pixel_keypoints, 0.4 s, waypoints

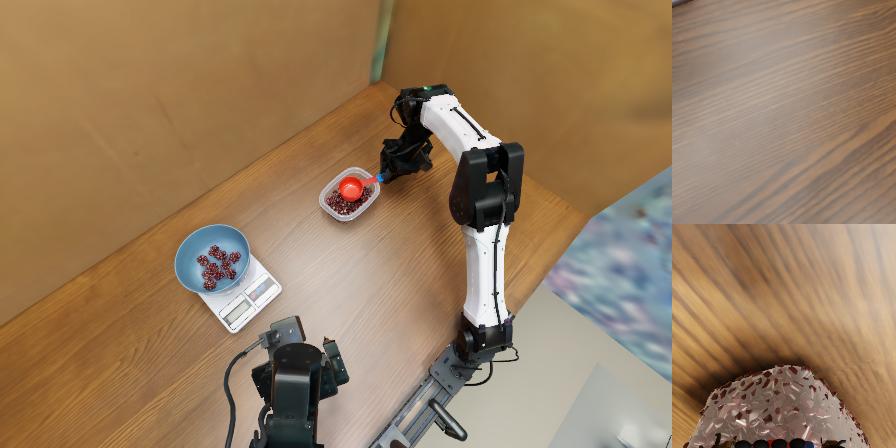R 135 -128 840, -34 53 78, 32 84 -43, 19. L -58 228 547, -4 -13 99, 94 -34 -1, 88. Camera 766, 1 -47 -88

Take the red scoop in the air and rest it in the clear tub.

R572384505548427502552440505 L461765500497677500438710500
